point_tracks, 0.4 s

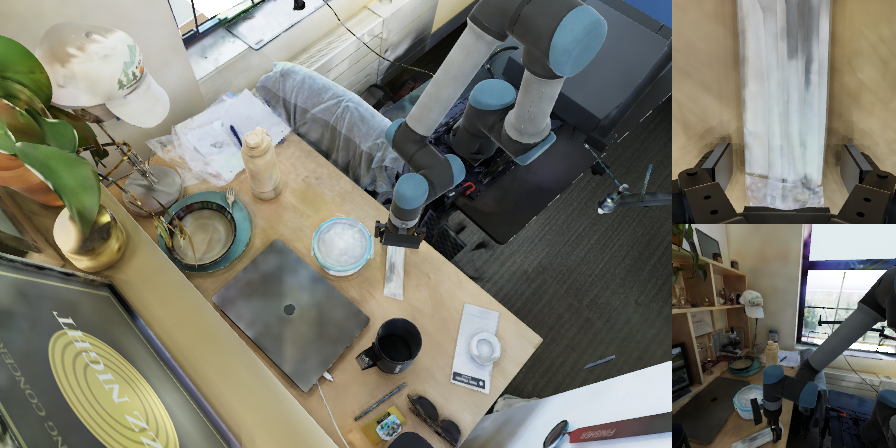R 174 50 1314, 0 46 89, -99 -12 6, 66. Camera 1208, 0 -46 -89
0: (402.0, 222.3, 1.208)
1: (411.6, 243.4, 1.312)
2: (381.6, 239.8, 1.317)

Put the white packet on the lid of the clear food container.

0: (402.1, 222.6, 1.211)
1: (411.9, 243.4, 1.316)
2: (381.9, 240.0, 1.321)
